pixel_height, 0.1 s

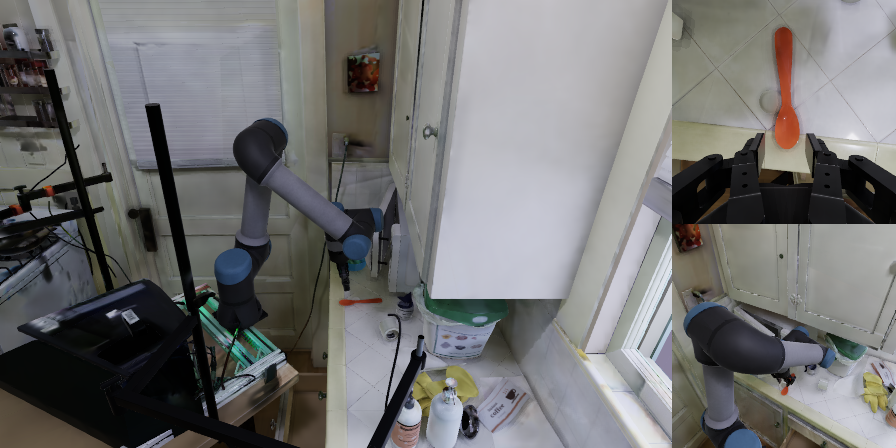R 34 876 1163, 16 99 1, 10 -1 -99, 36. Camera 969, 0 48 88, 100 0 0

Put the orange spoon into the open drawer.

R356285082501496501500
